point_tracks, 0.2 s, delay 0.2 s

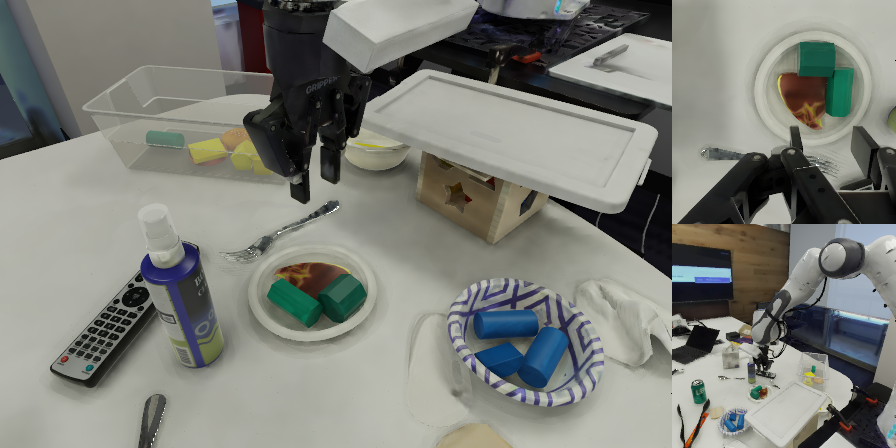R -20 -42 428, 0 78 63, -65 48 -59, 42. Camera 405, 0 -76 -65
0: (312.0, 58.5, 0.353)
1: (335.7, 168.9, 0.446)
2: (294.0, 194.9, 0.410)

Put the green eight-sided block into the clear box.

0: (336.8, 91.3, 0.339)
1: (357.7, 196.7, 0.433)
2: (314.4, 225.4, 0.400)
